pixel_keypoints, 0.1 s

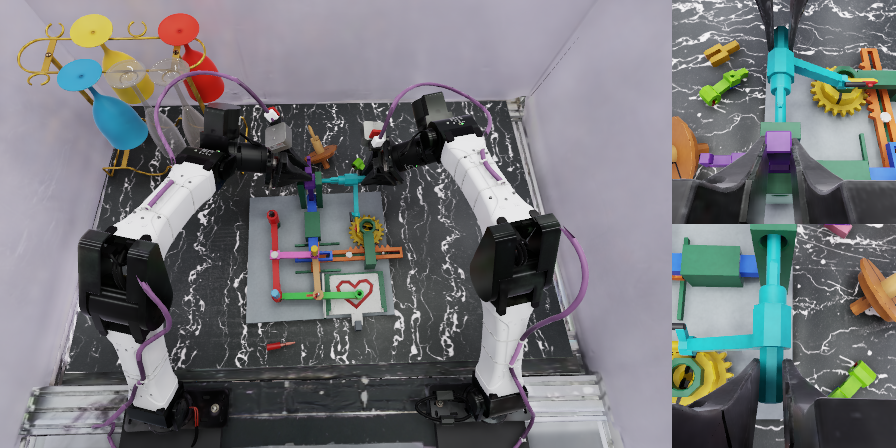R 63 -104 801, -87 21 44, -6 -94 34, 16. L -61 -110 768, 96 4 26, 6 92 -39, 16. Camera 839, 1 -37 -93

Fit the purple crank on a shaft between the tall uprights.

R574407499523435503522424495 L414416500472429504471417496
